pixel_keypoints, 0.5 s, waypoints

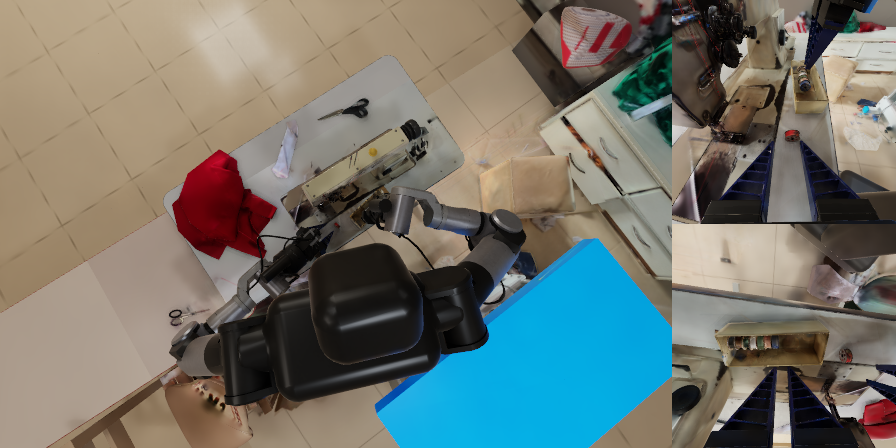R 117 -55 1063, -13 -2 99, -73 68 -8, 15. L -28 18 1079, 65 -55 52, 68 73 -8, 35. Camera 1131, 1 -11 -99

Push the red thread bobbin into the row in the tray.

R542475500537470501528483500 L434558452464535463456520462
